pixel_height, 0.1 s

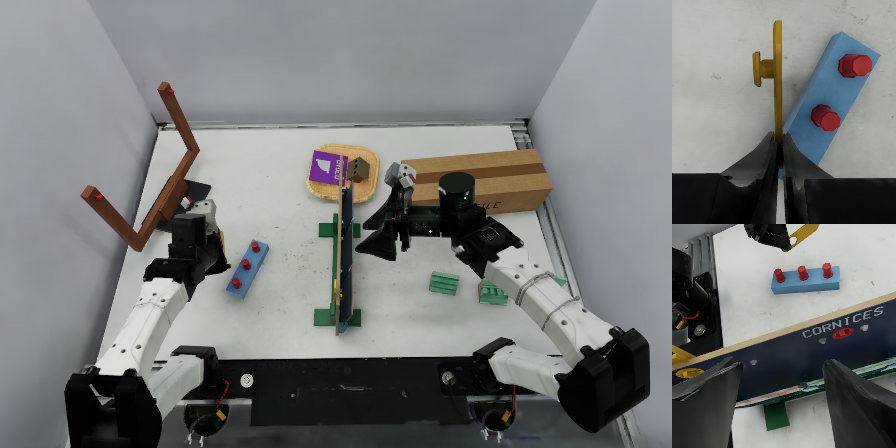R 43 698 388, -96 23 16, 23 30 93, 56. L -288 865 419, 0 77 64, 99 -11 13, 4. Camera 959, -2 86 51, 100 2 0

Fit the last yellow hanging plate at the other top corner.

R371206307470509493499 L243221171529540511496
